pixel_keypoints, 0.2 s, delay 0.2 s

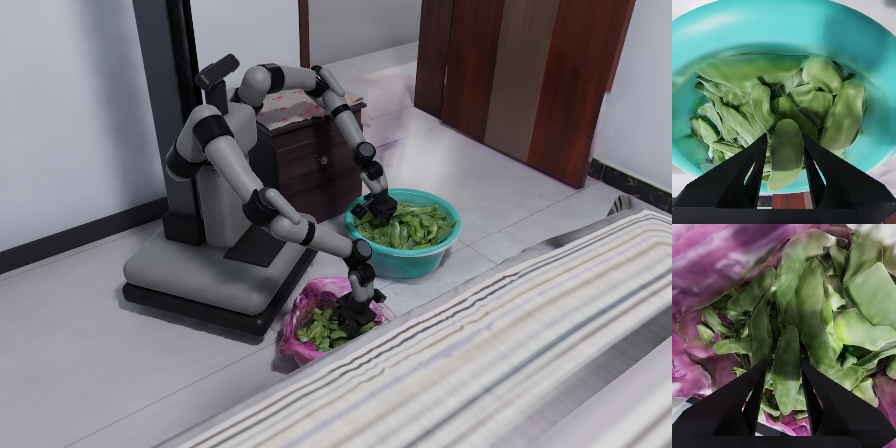R 30 293 1736, -31 75 58, 68 60 -42, 41. L 155 -13 2071, 13 75 65, -59 -47 66, 42. Camera 1346, 0 -83 -56

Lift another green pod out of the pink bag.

R525613501504649499518668501 L543453498540488500554502496
